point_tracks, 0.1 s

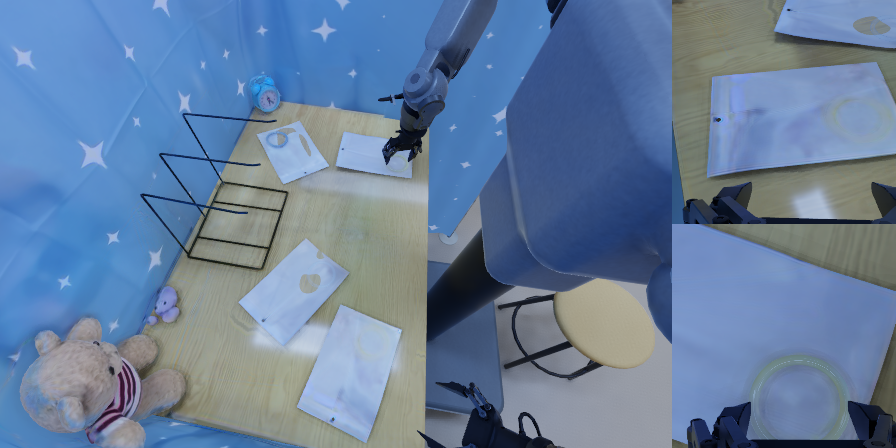R 196 -199 976, -3 35 94, 98 -16 9, 73. L 174 340 568, -60 4 80, 51 -74 43, 89. Camera 764, 0 -50 -87
0: (407.1, 138.7, 0.864)
1: (383.6, 163.6, 0.972)
2: (411.7, 159.6, 0.980)
10: (495.7, 441.7, 0.472)
11: (440.7, 379.3, 0.591)
12: (417.9, 438.4, 0.544)

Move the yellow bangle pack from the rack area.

0: (406.5, 139.8, 0.868)
1: (380.6, 164.9, 0.975)
2: (413.4, 160.0, 0.986)
